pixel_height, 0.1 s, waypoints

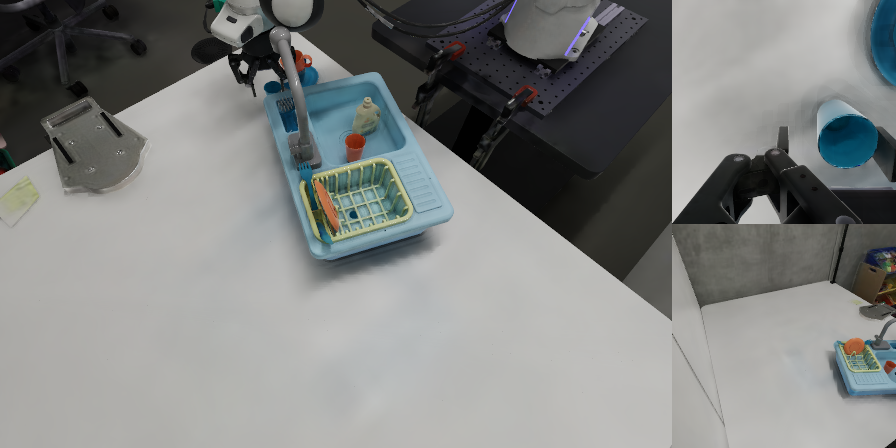R -152 608 664, -1 100 -1, 98 1 21, 62. Camera 657, 1 89 46, 100 -1 0

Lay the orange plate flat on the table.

R273060128501500499499
